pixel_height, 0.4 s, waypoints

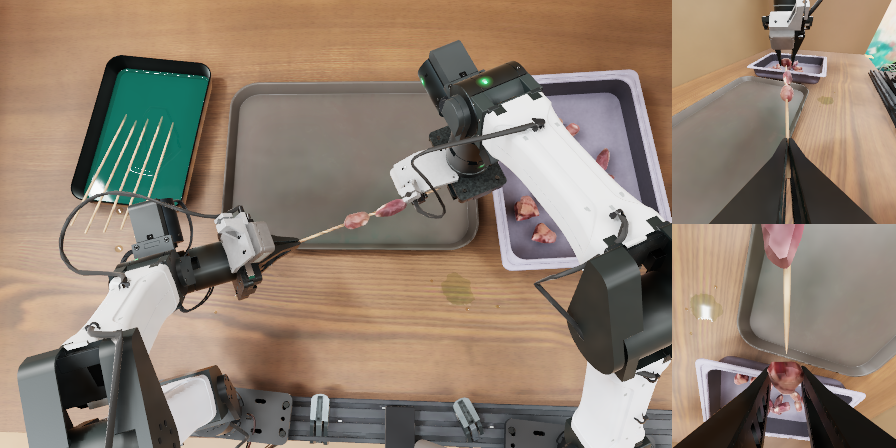R 146 771 307, 4 100 3, -36 -1 93, 31. L -97 777 215, 88 33 33, 36 0 -93, 3. Camera 880, -4 95 30, 100 4 0

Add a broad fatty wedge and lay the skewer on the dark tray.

R453182109500500500496 L290245104500500500497
